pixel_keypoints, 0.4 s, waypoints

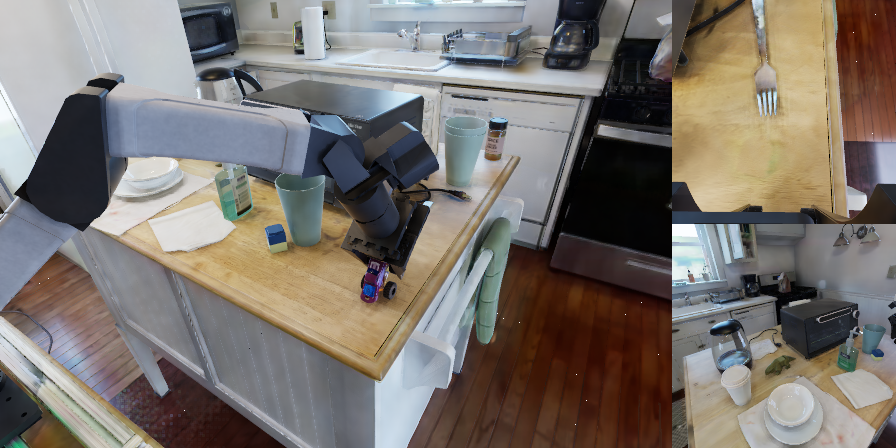R 76 70 596, 37 41 84, 83 26 -49, 53. Camera 423, -5 -84 -54

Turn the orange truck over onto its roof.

R526531517531563510569585514
